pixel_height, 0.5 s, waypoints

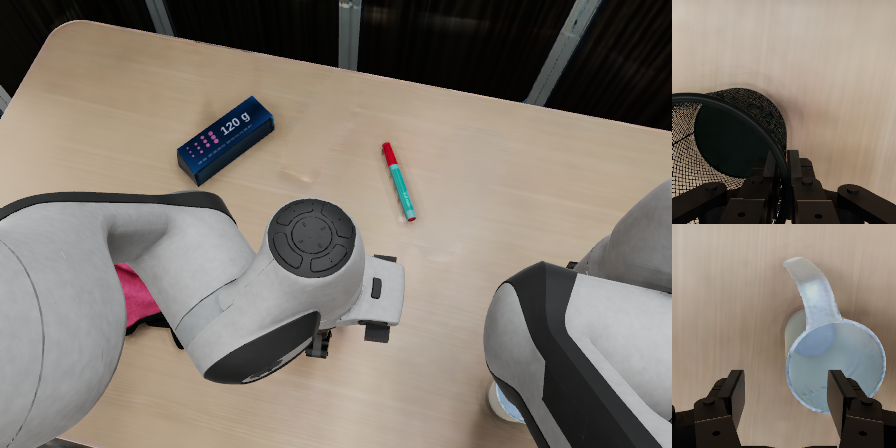R 253 655 151, -1 100 -4, -15 -4 -99, 47. L -15 738 207, 1 100 8, -13 8 -99, 5. Camera 822, 0 91 42, 100 0 0

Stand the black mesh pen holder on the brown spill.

R556345167500500500499 L323307131499500500495
